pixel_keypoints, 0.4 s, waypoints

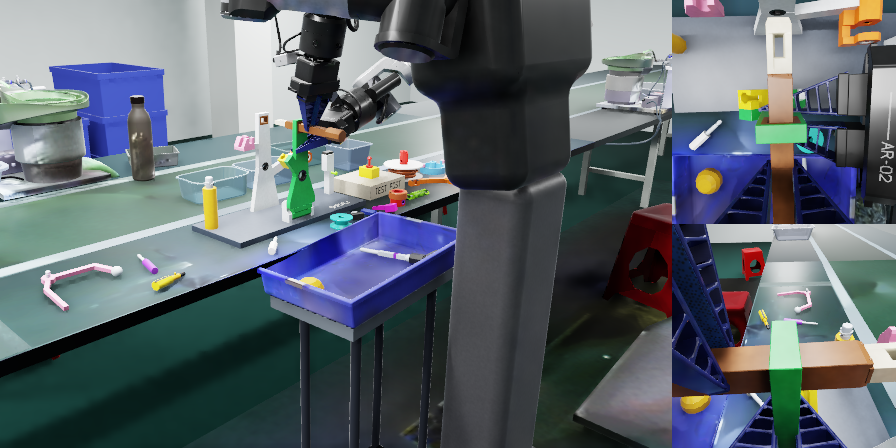R -86 -164 1364, -65 47 -60, -75 -23 63, 12. L -56 -208 1337, -19 85 50, 66 -26 70, 17. Camera 473, 1 -94 -33

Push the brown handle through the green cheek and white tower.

R496357499464389502458387497 L484273501482352503466356497
